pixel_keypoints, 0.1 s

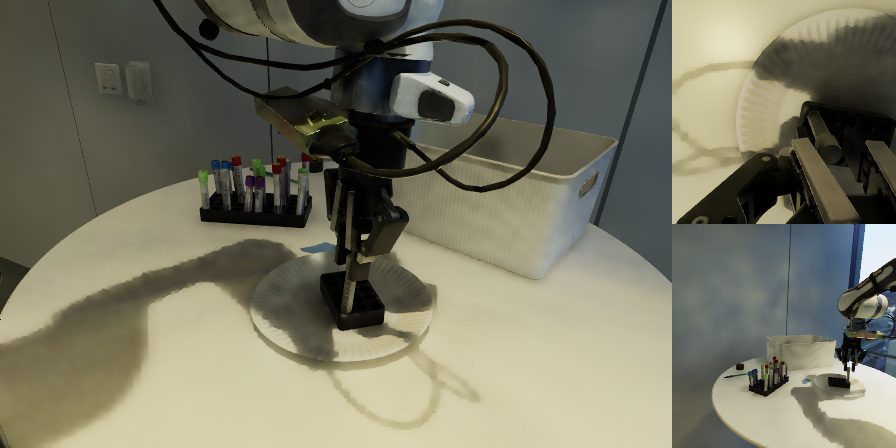R 17 42 503, -11 90 42, -43 -43 79, 30. Camera 346, 3 -90 -44

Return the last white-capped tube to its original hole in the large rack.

R533403507528573509509542502
